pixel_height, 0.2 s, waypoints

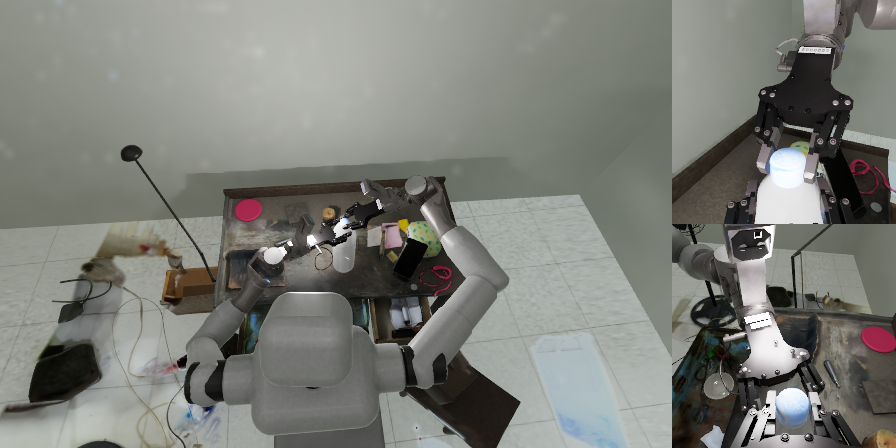R 23 938 590, -87 47 -16, -18 0 98, 30. L 18 973 589, 86 9 50, 50 0 -87, 54. Camera 1270, -1 85 53, 100 1 0

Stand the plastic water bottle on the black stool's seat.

R345222332500500500484 L343228297500500500461
